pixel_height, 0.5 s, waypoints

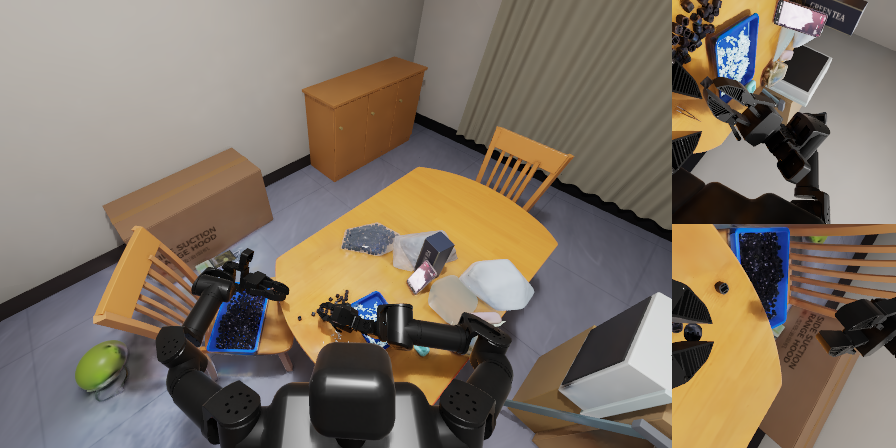R -60 997 460, -74 47 49, 36 -34 87, 14. L -199 938 493, 94 8 -34, -26 -46 -85, 27. Camera 1109, -1 75 67, 100 1 0

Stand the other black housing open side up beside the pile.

R329315169556465531494 L296297195478500475501
